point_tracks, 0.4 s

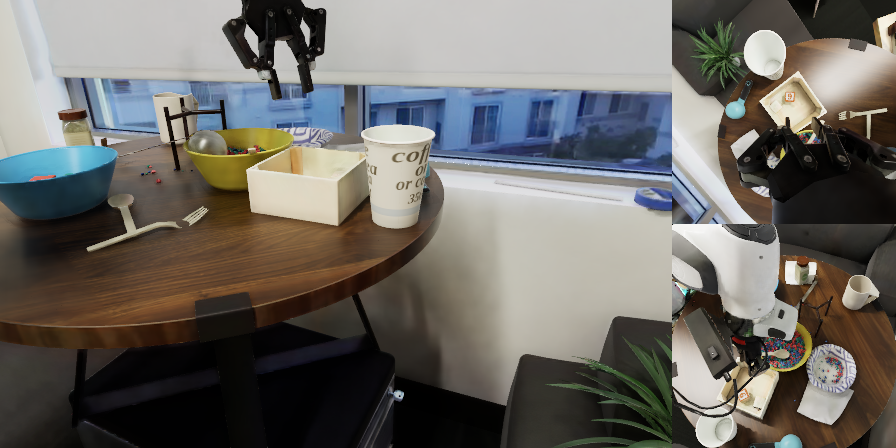R -60 -182 598, 21 94 28, -85 31 -42, 43. Camera 245, -2 -91 -42
0: (269.1, -9.7, 0.564)
1: (311.8, 83.4, 0.611)
2: (270.0, 92.1, 0.585)

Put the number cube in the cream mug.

0: (303.0, 22.2, 0.548)
1: (336.9, 116.8, 0.604)
2: (294.8, 125.2, 0.580)
